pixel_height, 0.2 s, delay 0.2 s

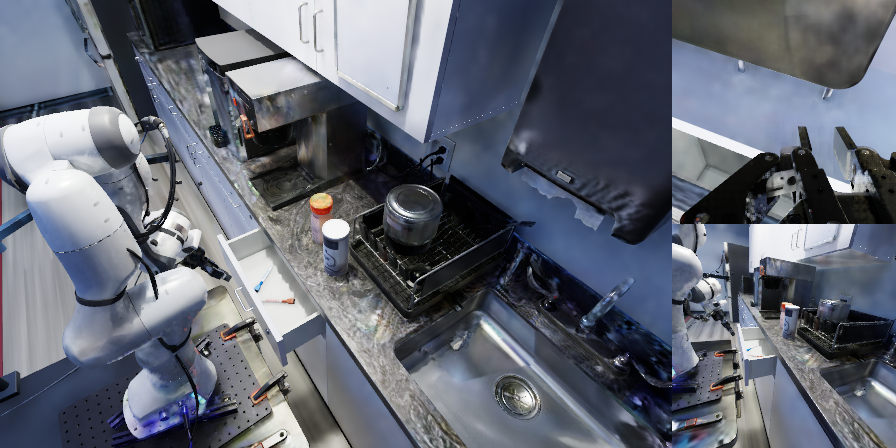R -364 969 719, 57 82 7, -59 35 73, 24. Camera 1127, 0 71 70, 100 0 0

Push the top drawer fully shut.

R238276125503500483501
